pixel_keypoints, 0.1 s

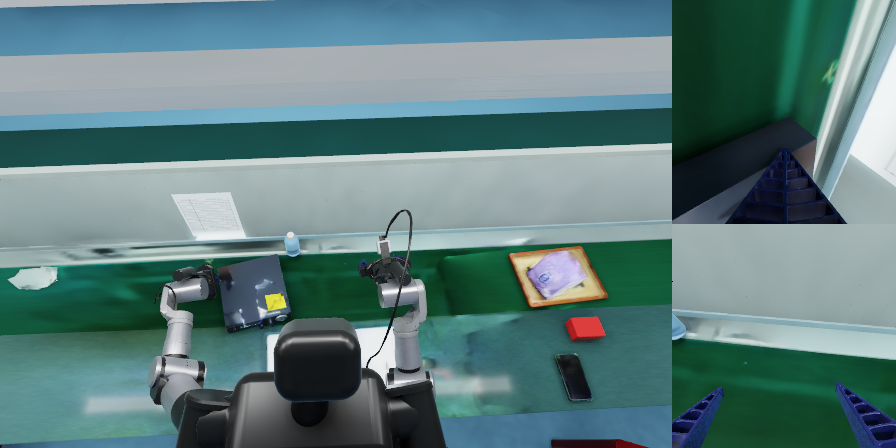R 147 118 1383, -15 -32 94, 98 -17 9, 103. L -447 201 1519, 1 -1 100, -21 -98 -1, 0. Camera 1429, 0 -56 -83

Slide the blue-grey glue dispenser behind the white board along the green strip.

L371587500381576500382584500
